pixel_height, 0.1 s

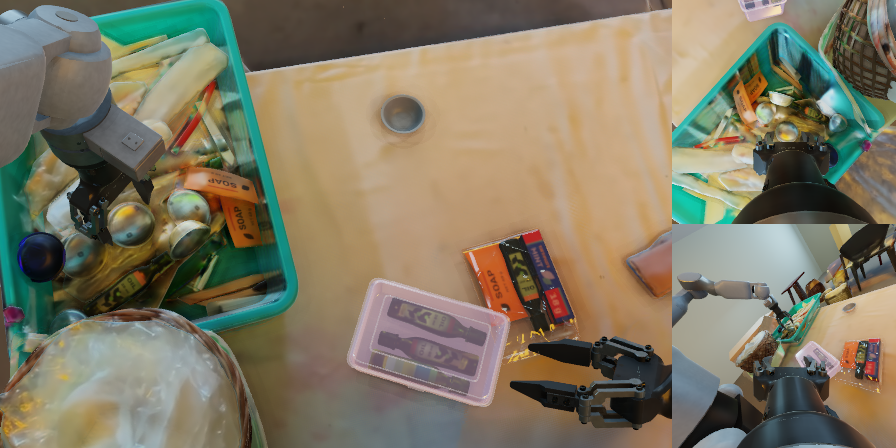R 182 797 177, -91 34 25, 42 66 62, 73. L -246 924 379, -1 100 -8, -55 -7 -83, 65. Camera 975, 0 93 38, 100 0 0

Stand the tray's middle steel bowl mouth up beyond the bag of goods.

R528366179500500500501 L127221044501500501499
